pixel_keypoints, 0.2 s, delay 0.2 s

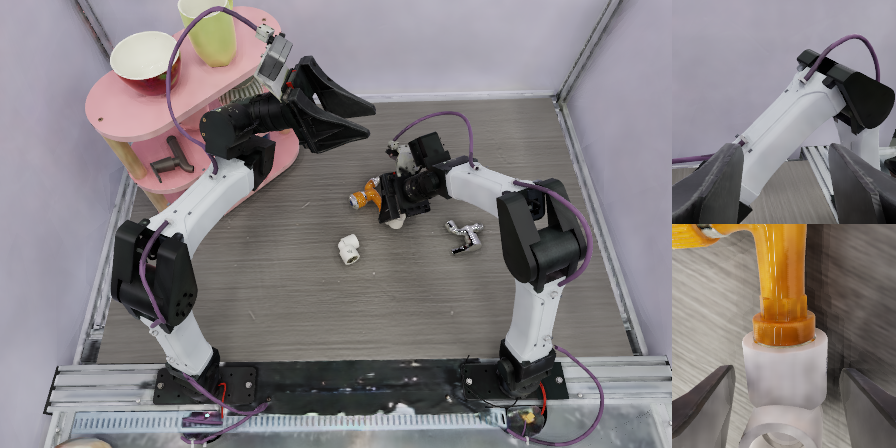R 130 -22 1066, -48 18 86, 84 -18 51, 52. L 37 -154 657, 91 -5 -41, -21 80 -56, 42. Camera 955, -3 -48 -88

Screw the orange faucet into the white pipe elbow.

R599448453549472454576463460 L453358500521362502529322498
